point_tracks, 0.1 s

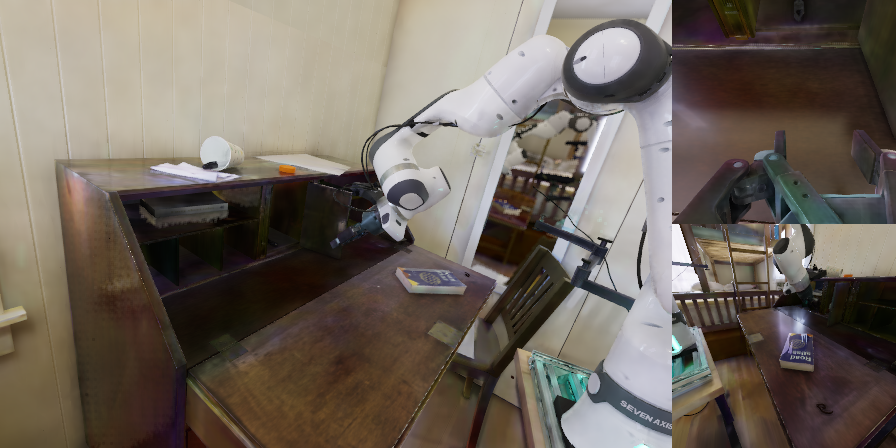R 8 55 949, -75 48 46, 48 -9 87, 53. Camera 448, 16 -93 -33
0: (371.5, 223.1, 0.893)
1: (332.4, 244.7, 0.917)
2: (344.5, 241.2, 0.981)

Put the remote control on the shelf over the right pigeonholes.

0: (384.4, 218.9, 0.914)
1: (345.3, 240.0, 0.933)
2: (356.3, 237.5, 0.999)
